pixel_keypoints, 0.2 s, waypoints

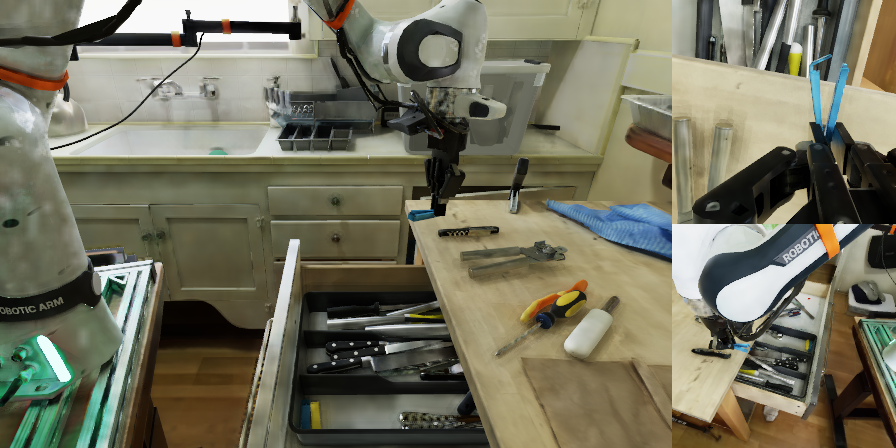R 195 -30 757, -2 94 35, -14 -35 93, 13. Camera 382, 1 -89 -45

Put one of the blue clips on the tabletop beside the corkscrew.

R626375591620464590616460573
